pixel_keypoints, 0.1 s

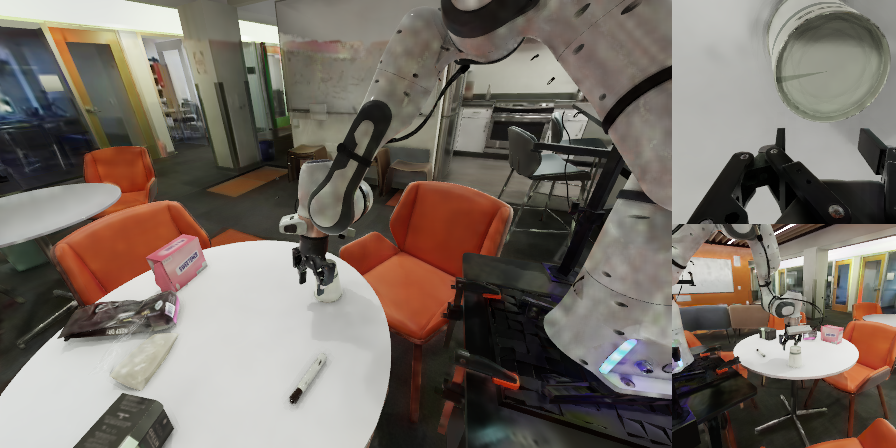R -68 175 747, -8 93 36, 74 30 -60, 67. Camera 587, -4 -88 -48

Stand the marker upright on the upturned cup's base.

R480534495465581499490603493
